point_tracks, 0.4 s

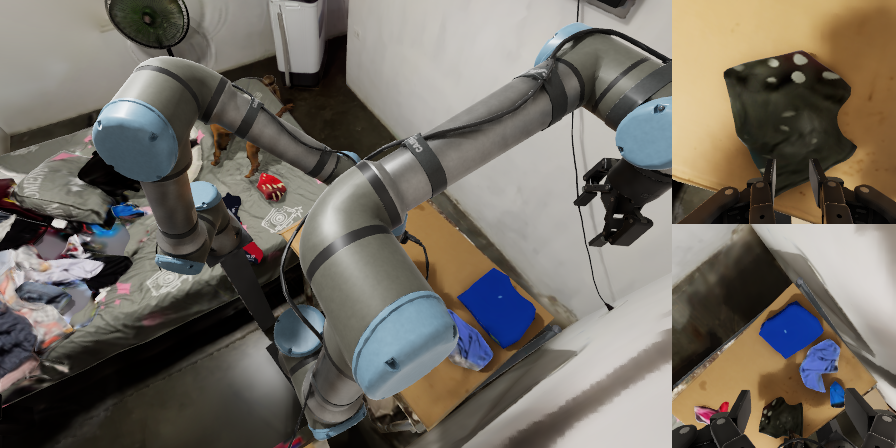R 468 1 616, -1 55 83, -11 83 -55, 87. L 102 155 929, -1 56 83, 84 46 -30, 35. Camera 939, 1 -56 -83
0: (635.0, 181.9, 0.516)
1: (577.4, 201.7, 0.646)
2: (595.4, 249.1, 0.586)
10: (377.0, 259.0, 0.830)
11: (380.7, 283.9, 0.921)
12: (363.9, 274.0, 0.937)

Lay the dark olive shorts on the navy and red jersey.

0: (635.1, 181.9, 0.516)
1: (577.4, 201.6, 0.646)
2: (595.4, 249.3, 0.586)
10: (374.8, 263.8, 0.864)
11: (378.6, 287.4, 0.955)
12: (362.3, 277.7, 0.972)
